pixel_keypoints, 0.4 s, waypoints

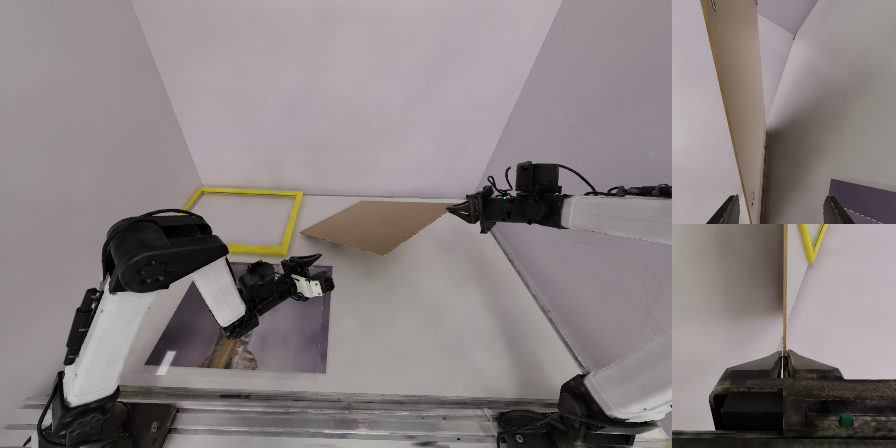R 310 -39 659, -60 -6 80, -30 -91 -30, 2. L -44 111 667, 72 -36 59, 23 93 29, 49. Camera 590, 1 -76 -66

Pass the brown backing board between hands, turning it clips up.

R666479500616482498615474502 L448586481489568479481529472
